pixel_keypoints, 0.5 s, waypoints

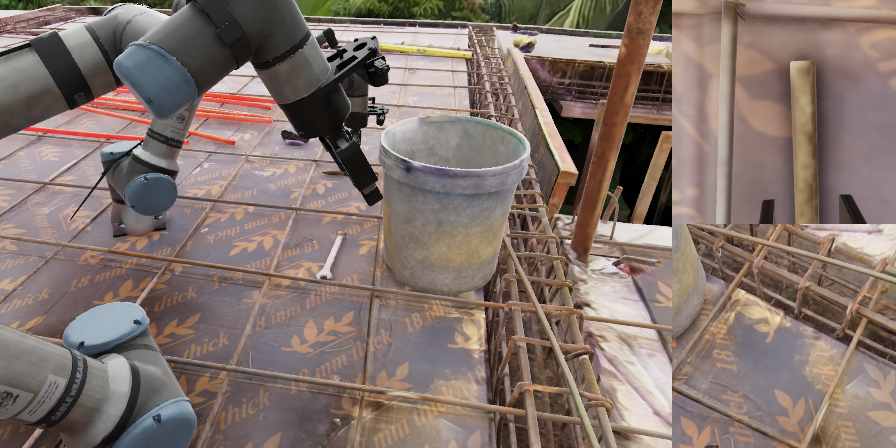R 38 -51 679, 45 67 59, 31 51 -80, 88. L 62 -212 1622, 0 85 53, -7 53 -85, 35. Camera 728, 0 -85 -52

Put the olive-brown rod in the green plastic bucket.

R487341500515419502544474497 L517371513516429510517416515
